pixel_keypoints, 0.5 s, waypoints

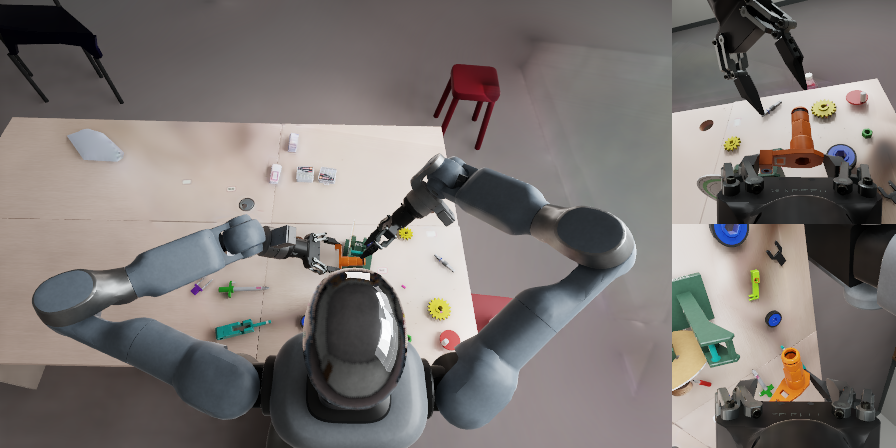R 78 70 1061, -66 62 43, -20 41 -89, 75. L 10 92 1081, 76 21 62, -1 95 -31, 68. Camera 1247, 1 -52 -85

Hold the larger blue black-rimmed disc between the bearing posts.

R573521511551548525534565522 L469538500503561506504537494
